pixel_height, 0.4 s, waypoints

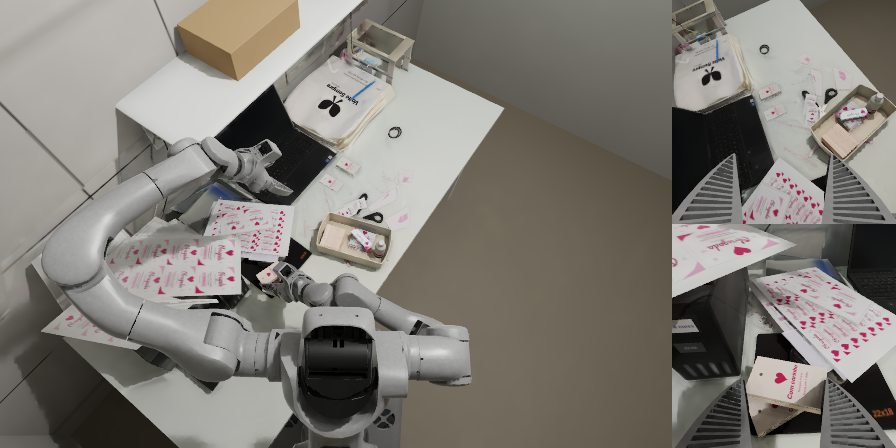R -208 1293 476, -55 69 46, 64 0 77, 85. L -163 992 670, 34 84 42, 54 20 -82, 97. Camera 1374, 0 89 46, 100 0 0

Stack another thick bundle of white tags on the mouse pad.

R273281052500500500479 L280178382500500500502
